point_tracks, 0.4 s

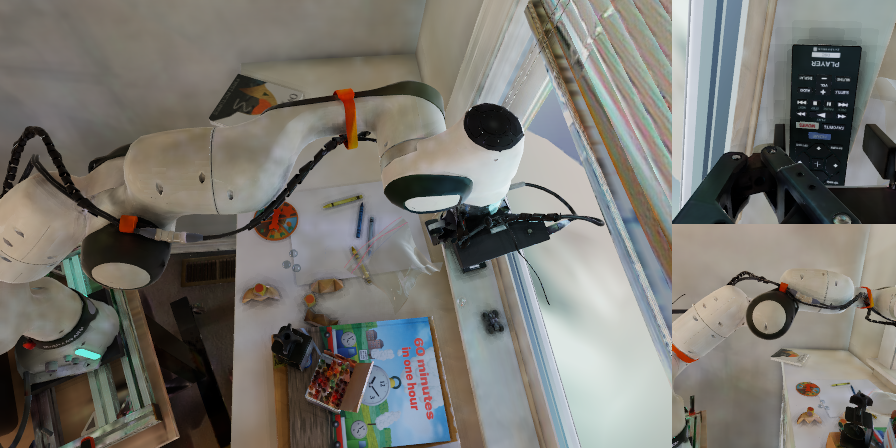R 234 25 828, 15 42 90, -95 31 1, 61. Camera 850, 1 -46 -89
0: (469.3, 208.5, 0.720)
1: (482.1, 230.7, 0.828)
2: (440.8, 244.0, 0.829)

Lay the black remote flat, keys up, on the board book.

0: (469.7, 211.8, 0.730)
1: (483.4, 233.2, 0.836)
2: (442.1, 246.2, 0.839)
